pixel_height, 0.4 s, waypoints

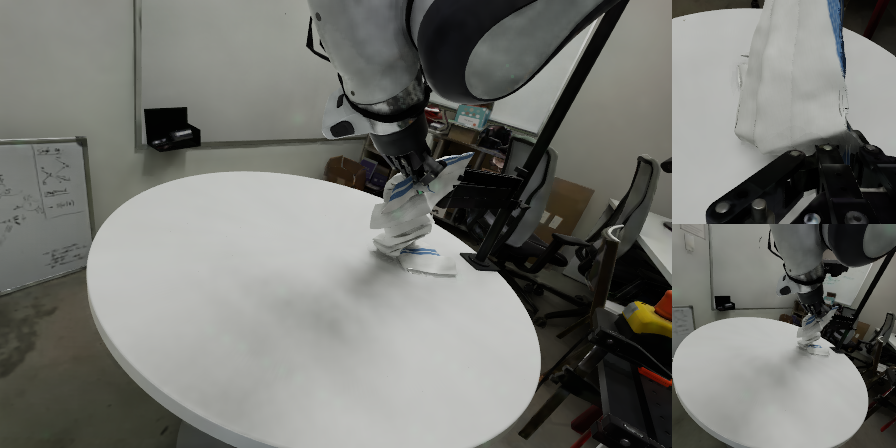R 176 135 512, 59 64 49, 62 2 -78, 9. Camera 360, 11 42 90, 97 -26 0

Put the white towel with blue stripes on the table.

R396159263498478498491
